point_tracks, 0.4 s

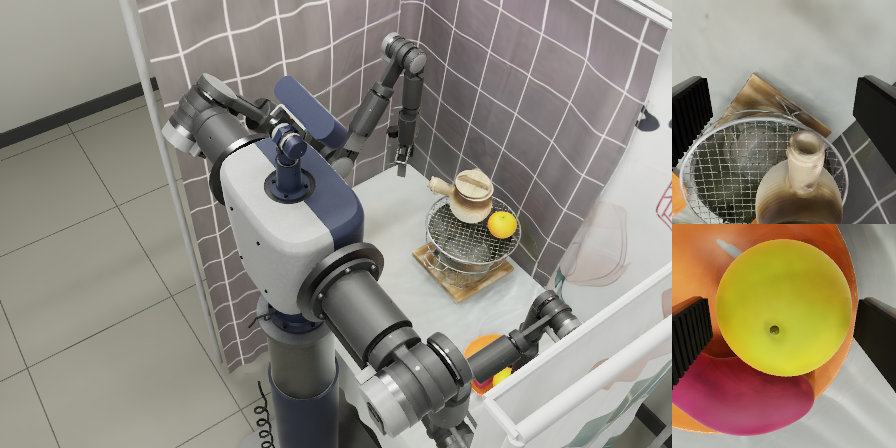R 433 390 1679, -4 68 74, -20 72 -67, 73. L 185 -157 1802, 1 64 76, 31 -73 61, 72. Camera 1582, 0 -65 -76
0: (521.6, 355.0, 1.591)
1: (510.6, 364.7, 1.710)
2: (509.5, 397.2, 1.648)
10: (408.6, 131.5, 1.710)
11: (409.5, 153.6, 1.830)
12: (400.8, 176.9, 1.774)

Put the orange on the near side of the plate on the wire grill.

0: (521.0, 356.7, 1.596)
1: (509.8, 366.2, 1.715)
2: (508.7, 398.9, 1.653)
10: (408.6, 131.5, 1.710)
11: (409.6, 153.4, 1.831)
12: (400.7, 177.3, 1.773)
